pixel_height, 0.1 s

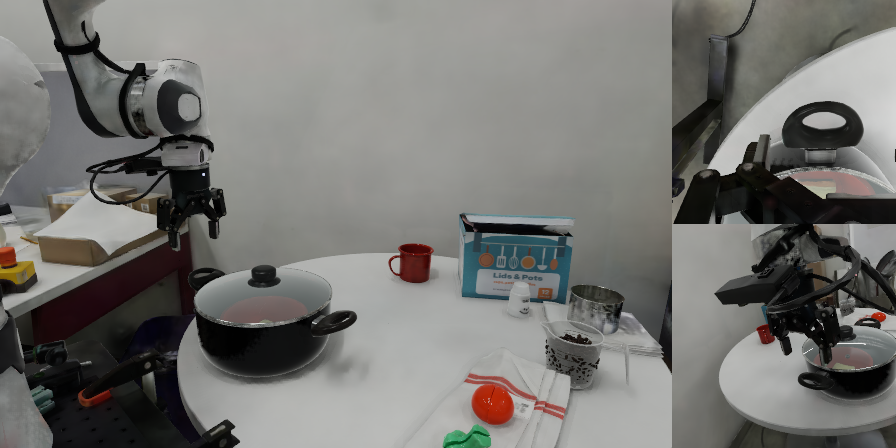R -279 270 837, 0 100 0, 57 0 82, 88. Camera 440, 0 26 96, 100 0 0

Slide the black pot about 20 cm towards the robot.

done
